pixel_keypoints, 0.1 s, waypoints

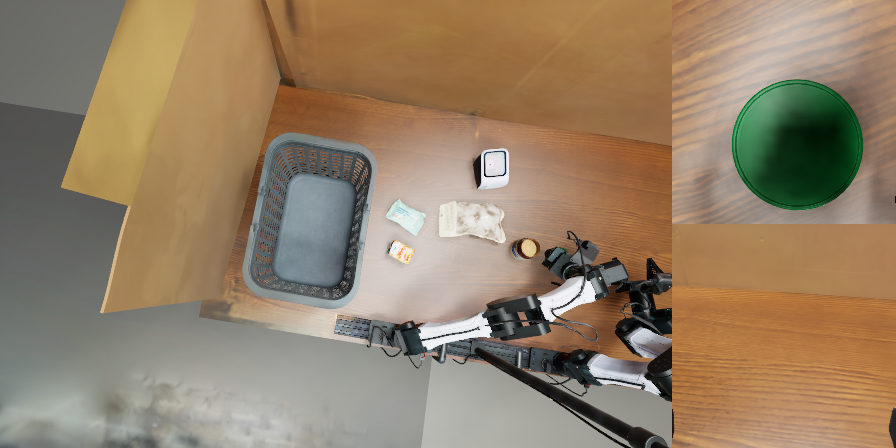R 877 113 1187, 2 -95 31, 100 2 1, 98. L 706 117 1257, 17 -25 95, 87 49 -3, 95. Camera 1315, 0 -14 -99

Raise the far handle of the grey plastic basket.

R804618500774557500815558501 L743575451747561452710533453
